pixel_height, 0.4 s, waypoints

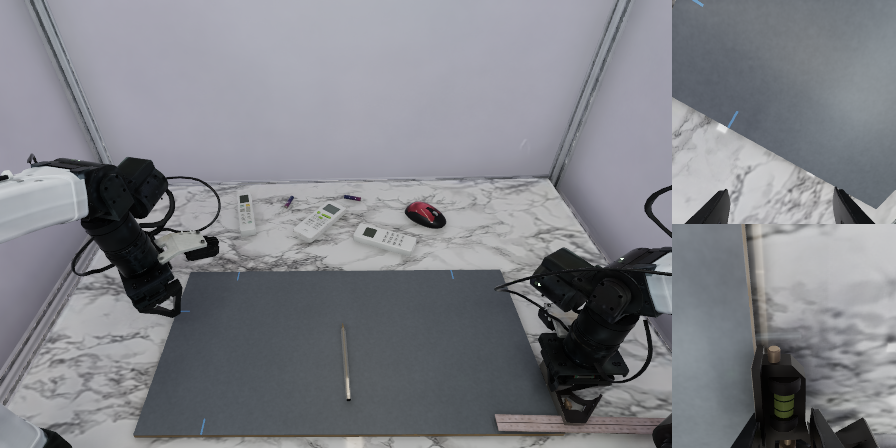R 345 626 343, 0 100 1, 100 0 0, 28. L -281 535 447, 14 99 9, 54 0 -84, 61. Camera 656, -1 65 76, 100 1 0

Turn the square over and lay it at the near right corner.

R560384028499500500472 L167297121500500500501
